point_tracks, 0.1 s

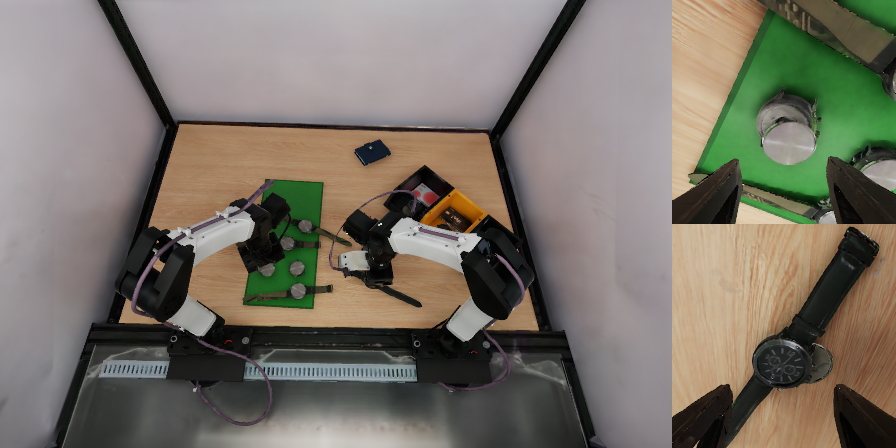R 102 137 989, -3 51 86, -9 -86 50, 60. L -191 108 992, -4 51 86, 88 -38 27, 51. Camera 972, 3 -50 -87
0: (379.6, 255.7, 0.886)
1: (376.0, 289.1, 0.969)
2: (371.8, 261.3, 1.009)
10: (258.8, 243.2, 0.889)
11: (277.2, 258.5, 1.002)
12: (252.6, 269.4, 0.983)

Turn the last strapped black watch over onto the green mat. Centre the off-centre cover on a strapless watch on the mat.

0: (379.7, 255.7, 0.886)
1: (376.1, 289.4, 0.969)
2: (371.8, 261.0, 1.010)
10: (258.8, 243.3, 0.889)
11: (276.8, 259.0, 1.001)
12: (252.4, 269.8, 0.982)
